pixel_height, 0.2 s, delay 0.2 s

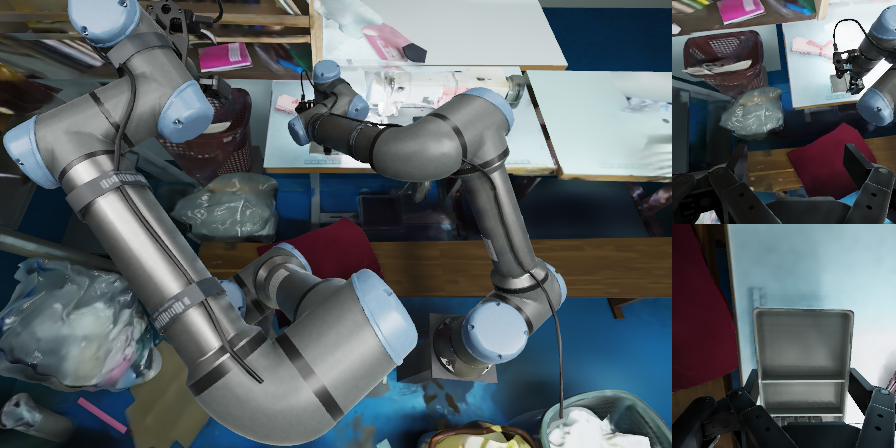R -16 971 819, 0 100 0, 0 0 100, 80. L -270 526 565, 1 87 49, 99 4 -10, 88. Camera 1011, 1 89 46, 100 -1 0

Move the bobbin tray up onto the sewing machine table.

R330144037500499500488
